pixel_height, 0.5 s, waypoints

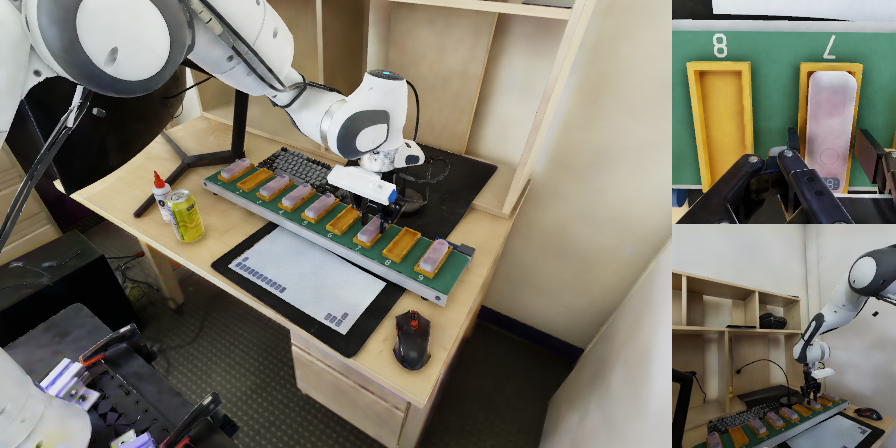R 84 564 674, 0 100 0, -81 0 59, 46. Camera 632, -1 64 77, 100 1 0

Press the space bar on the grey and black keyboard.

R365203111507500495500
